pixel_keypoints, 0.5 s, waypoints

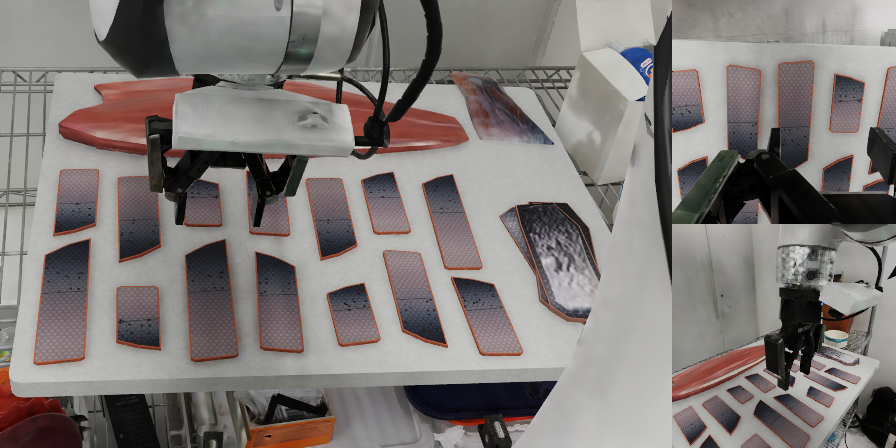R -108 -9 845, -20 74 65, -96 -3 -27, 66. Camera 744, 13 -75 -64

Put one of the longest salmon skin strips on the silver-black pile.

R385452635419585618341588628
